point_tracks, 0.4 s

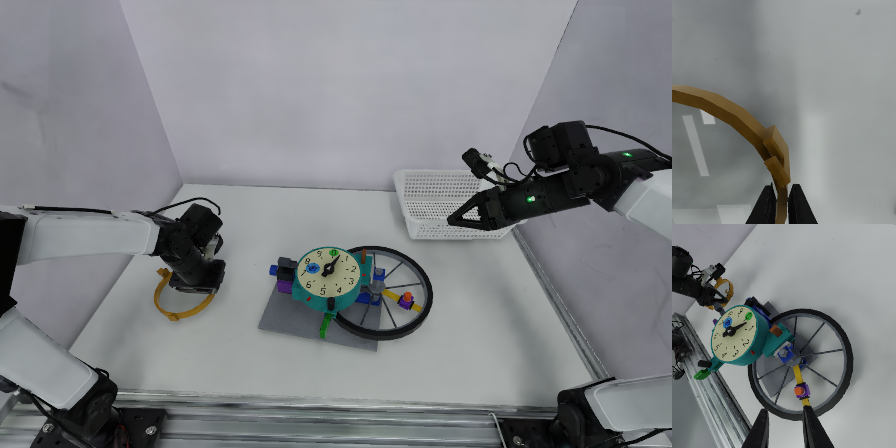R 223 -10 591, -72 24 65, 65 -8 76, 22. L -288 150 744, 1 55 83, 100 4 -5, 6. Camera 666, 2 -75 -66
0: (530.3, 199.8, 0.513)
1: (453.1, 219.6, 0.575)
2: (461.6, 217.9, 0.607)
10: (191.2, 265.7, 0.644)
11: (217.0, 289.1, 0.743)
12: (205.9, 288.5, 0.744)

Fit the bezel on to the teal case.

0: (510.6, 177.2, 0.495)
1: (430.6, 198.9, 0.539)
2: (441.0, 209.8, 0.573)
10: (201.5, 253.8, 0.624)
11: (234.2, 269.8, 0.731)
12: (227.1, 266.7, 0.737)
